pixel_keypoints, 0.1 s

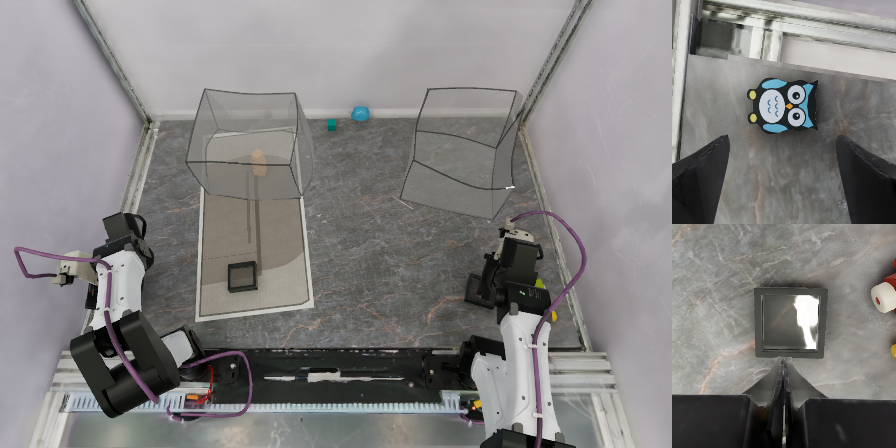R 339 138 928, 19 -9 98, 95 27 -16, 0. L -480 156 935, -67 45 59, -15 -86 48, 78. Camera 966, -1 -49 -87

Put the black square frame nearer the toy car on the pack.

R661617502646595502655599502 L309574501289574501284639495
